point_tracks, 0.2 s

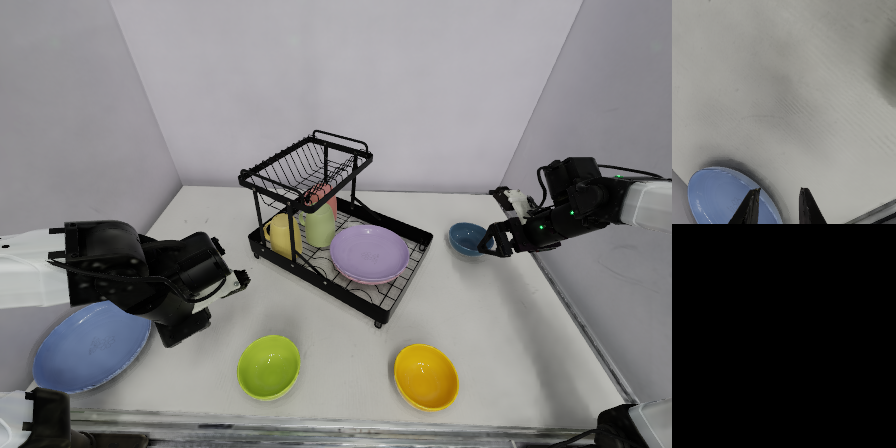R 353 46 630, -26 34 90, -95 9 -31, 90. L -253 161 519, -13 43 89, 53 79 -30, 26. Camera 591, 1 -76 -66
0: (551.0, 226.9, 0.522)
1: (518.9, 242.6, 0.647)
2: (479.4, 248.5, 0.613)
10: (167.4, 301.6, 0.412)
11: (198.8, 326.1, 0.512)
12: (188.9, 303.2, 0.526)

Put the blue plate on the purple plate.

0: (551.1, 227.1, 0.522)
1: (518.8, 242.8, 0.647)
2: (479.7, 248.6, 0.613)
10: (137.4, 311.7, 0.404)
11: (166.8, 337.1, 0.501)
12: (154.1, 314.6, 0.511)
